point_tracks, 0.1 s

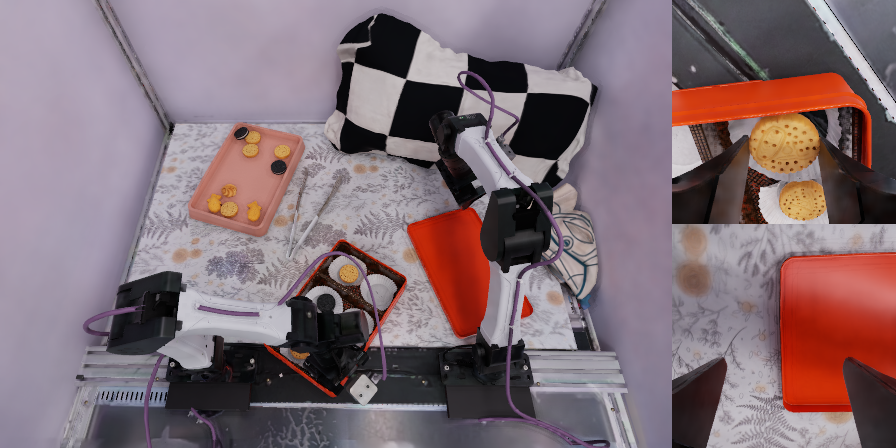R 311 -84 1025, 49 32 81, 29 82 -50, 89. L -2 311 883, 34 69 64, -67 65 -35, 48. Camera 971, -2 -50 -86
0: (445.8, 170.6, 0.928)
1: (449.4, 174.4, 1.052)
2: (468.5, 207.9, 0.998)
10: (314.6, 338.1, 0.806)
11: (324.4, 378.5, 0.871)
12: (345.2, 354.3, 0.895)

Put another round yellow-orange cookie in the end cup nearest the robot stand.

0: (445.9, 170.6, 0.927)
1: (449.5, 174.4, 1.052)
2: (468.6, 207.9, 0.997)
10: (312.5, 338.7, 0.822)
11: (323.8, 376.2, 0.888)
12: (340.2, 356.7, 0.909)
